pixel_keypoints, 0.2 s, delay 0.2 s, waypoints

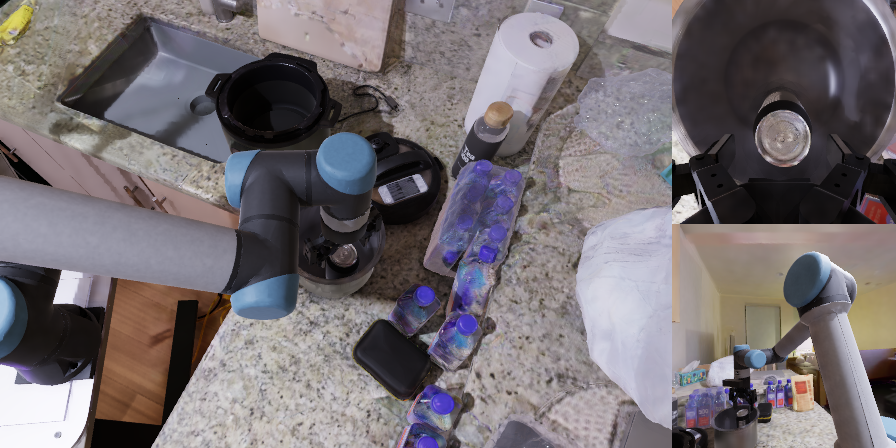R 12 50 797, -1 45 89, 87 -43 23, 80. Camera 878, 0 -45 -89

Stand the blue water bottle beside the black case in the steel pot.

R508491487482556488531518489
